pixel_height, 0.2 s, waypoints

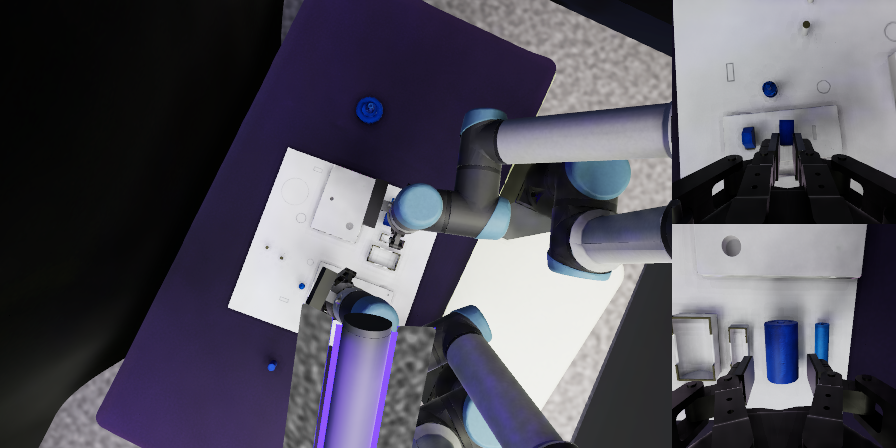R 138 1269 111, 0 100 0, 30 0 95, 42. L -16 1282 -42, -30 94 14, 43 0 90, 11. Camera 1343, 0 100 8, 100 0 0

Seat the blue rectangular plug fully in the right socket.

R400220075500499500501 L329292058501491502489
